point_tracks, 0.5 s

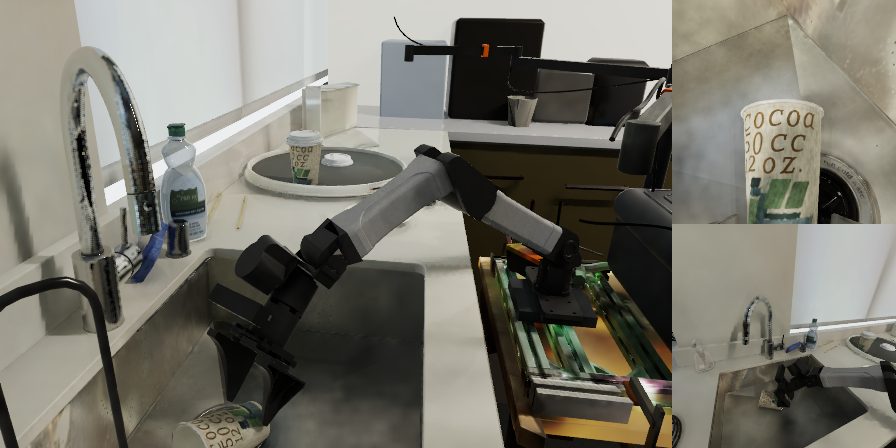R -124 263 752, -48 83 -28, -76 -23 61, 74. Camera 403, 1 -93 -36
0: (292.2, 331.6, 0.786)
1: (272.7, 420.3, 0.724)
2: (229.9, 391.3, 0.781)

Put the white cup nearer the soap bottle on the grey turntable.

0: (285.8, 347.2, 0.781)
1: (266.6, 438.1, 0.720)
2: (224.2, 408.0, 0.777)
